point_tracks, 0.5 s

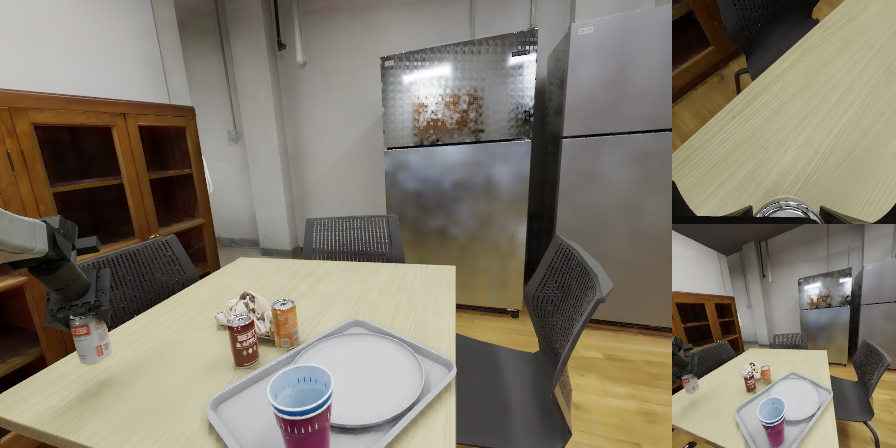R -519 216 700, -18 60 78, 92 -17 35, 55. Camera 452, -8 -97 -23
0: (64.6, 302.5, 0.607)
1: (68.9, 331.2, 0.687)
2: (110.8, 321.4, 0.713)

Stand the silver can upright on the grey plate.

0: (80.4, 293.4, 0.573)
1: (93.8, 318.0, 0.666)
2: (129.4, 311.6, 0.680)
